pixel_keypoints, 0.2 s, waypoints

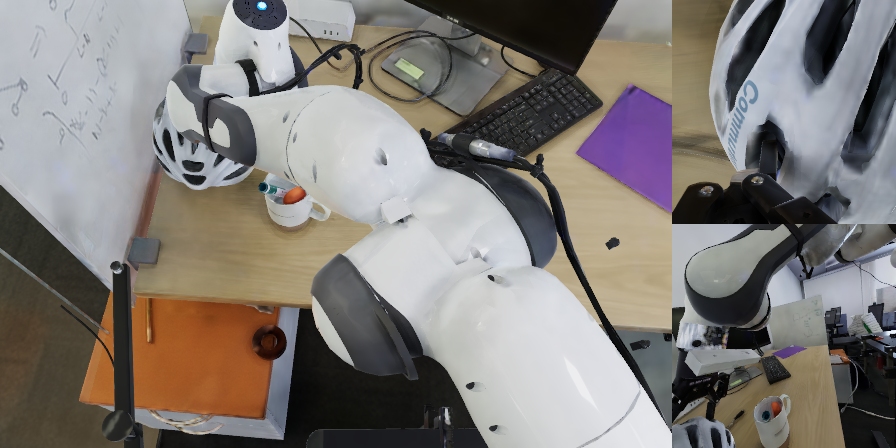R -200 -202 1003, -31 21 93, -94 -22 -26, 74. Camera 965, 1 -46 -89

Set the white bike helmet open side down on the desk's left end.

R395317496401366491371361498
